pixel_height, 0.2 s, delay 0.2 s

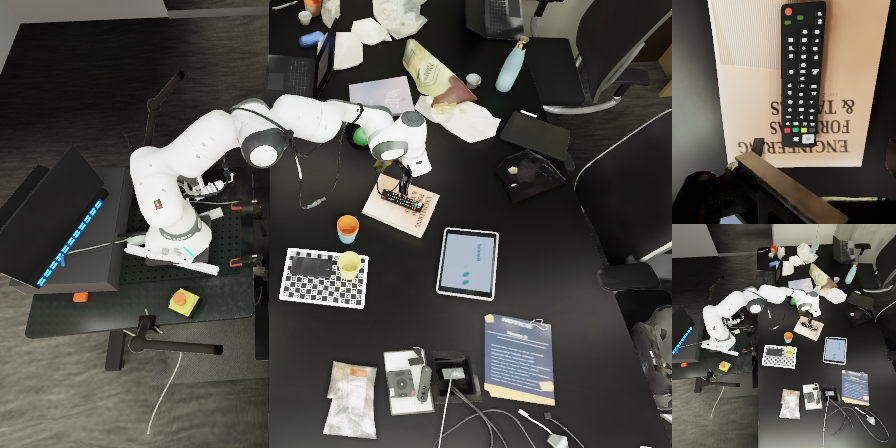R 261 1332 843, 12 99 -4, 43 -1 90, 88. Camera 1495, 0 89 46, 100 0 0

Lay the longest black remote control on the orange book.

R407186163500499501500
